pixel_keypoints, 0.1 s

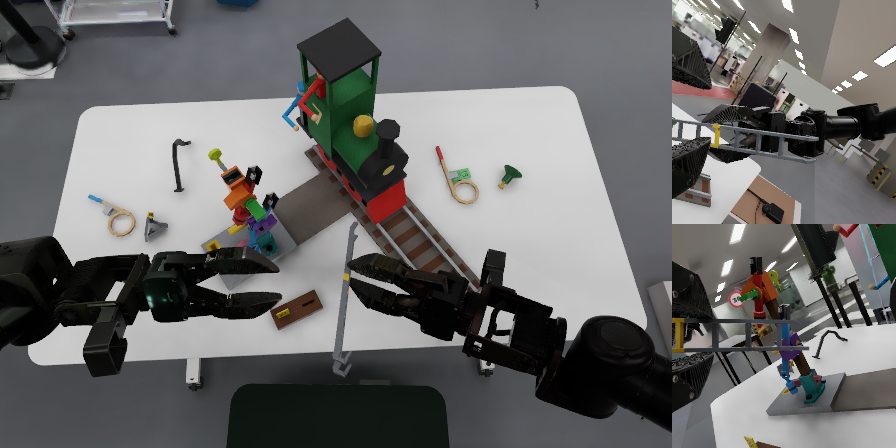R 25 76 656, -90 -28 34, 0 78 63, 31. L -82 80 593, 100 -3 6, -1 83 55, 46. Camera 856, -1 -39 -92

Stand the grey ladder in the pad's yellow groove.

R580628490503576500502591469 L359605509448626515448579516
